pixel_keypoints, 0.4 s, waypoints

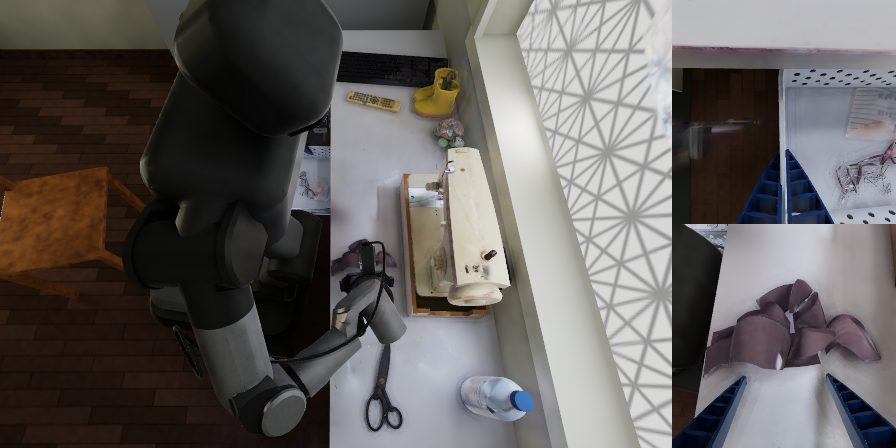R 77 149 979, -4 -11 99, 100 -8 3, 80. L -92 -262 1251, 43 44 79, 0 88 -48, 3. Camera 980, 0 -40 -92

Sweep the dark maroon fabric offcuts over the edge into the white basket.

R533587514509572512545567513 L458361500475394502475391498
